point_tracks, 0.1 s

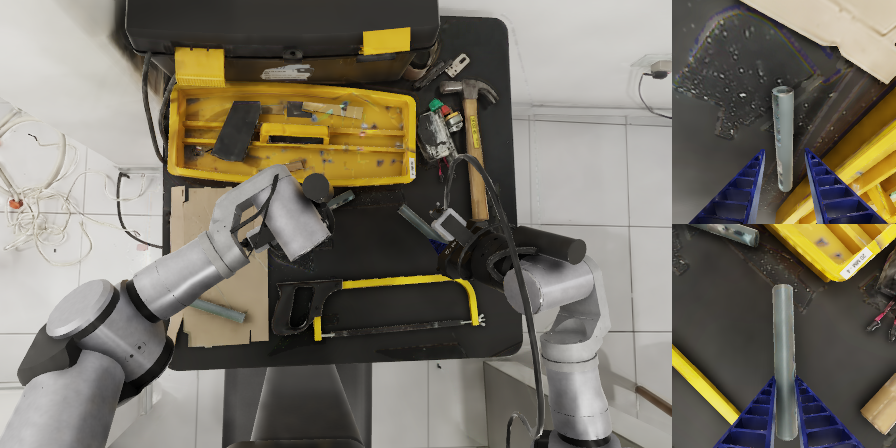R 202 26 829, -42 -23 88, 64 -76 11, 20. L -49 -21 831, 2 1 100, -48 -88 2, 41. Camera 870, 10 -7 -99
0: (478.7, 254.1, 0.724)
1: (429.7, 244.4, 0.827)
2: (441.8, 229.5, 0.832)
10: (306.5, 211.1, 0.711)
11: (304.9, 200.3, 0.832)
12: (319.2, 226.7, 0.831)

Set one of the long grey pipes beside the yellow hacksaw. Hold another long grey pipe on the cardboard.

0: (478.7, 254.1, 0.724)
1: (432.6, 240.6, 0.828)
2: (438.7, 233.1, 0.831)
10: (307.4, 211.4, 0.725)
11: (305.4, 200.4, 0.846)
12: (319.7, 226.9, 0.845)
